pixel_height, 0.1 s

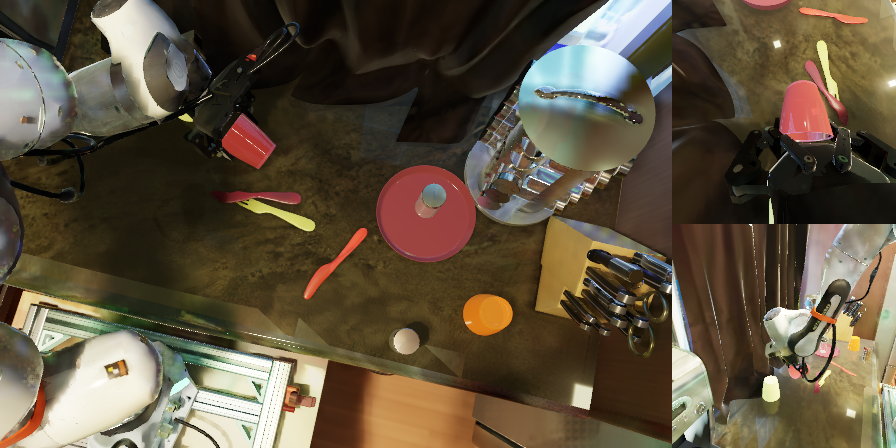R -176 967 360, 35 91 -22, -54 0 -84, 75. Camera 1024, 0 98 20, 100 0 0

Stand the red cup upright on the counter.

R217143066519499529460
